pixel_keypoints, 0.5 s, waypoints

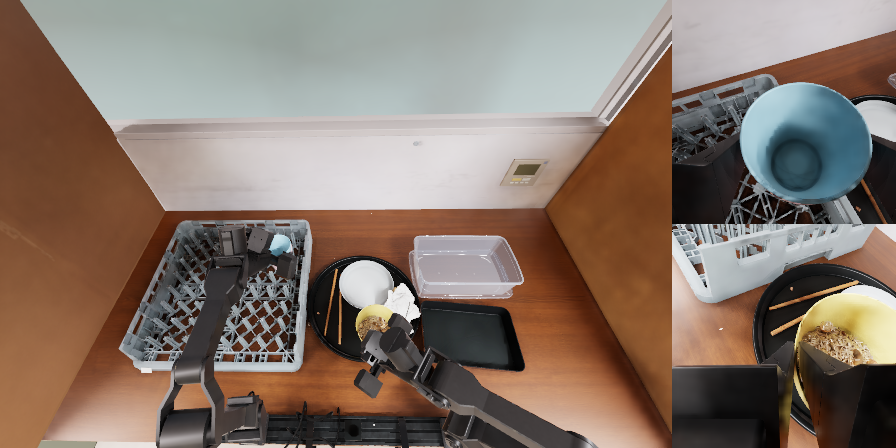R 78 306 724, -50 4 86, 56 -74 36, 2. L -166 74 811, 36 -19 91, 91 30 -29, 73. Camera 899, -3 -64 -77

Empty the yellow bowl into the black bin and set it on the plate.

R584684547551650546555645541 L416558500455545502430531498
